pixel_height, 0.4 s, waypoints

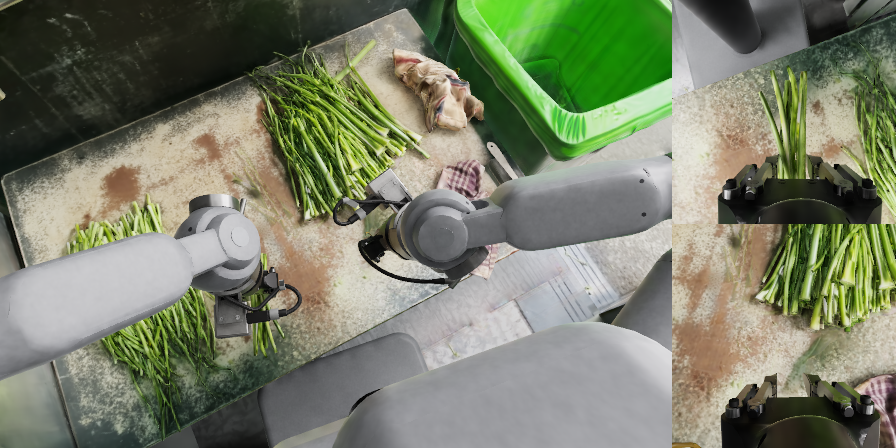R 62 810 259, -21 95 25, 76 0 65, 29. L -133 806 154, 0 100 0, -99 0 -13, 29. Camera 914, 0 94 34, 100 0 0

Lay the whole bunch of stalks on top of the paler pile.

R371240104500500500501 L183272109496476512495
